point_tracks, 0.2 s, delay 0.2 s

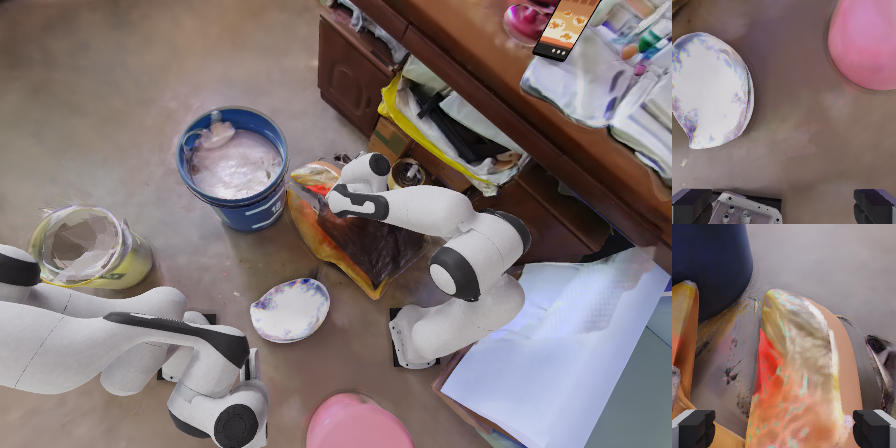R 12 -149 1163, -39 6 92, 57 -77 30, 78. L -201 414 805, -12 27 95, 14 96 -25, 78. Camera 1200, 12 -28 -95
0: (354.2, 176.1, 1.053)
1: (331.6, 192.8, 1.149)
2: (347.0, 173.0, 1.178)
10: (249.2, 401.8, 0.691)
11: (257.1, 411.2, 0.793)
12: (254.3, 368.7, 0.818)

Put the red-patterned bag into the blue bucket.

0: (354.2, 176.2, 1.053)
1: (331.6, 192.8, 1.149)
2: (347.0, 173.0, 1.178)
10: (245.6, 409.1, 0.678)
11: (253.9, 418.2, 0.779)
12: (251.4, 374.4, 0.805)
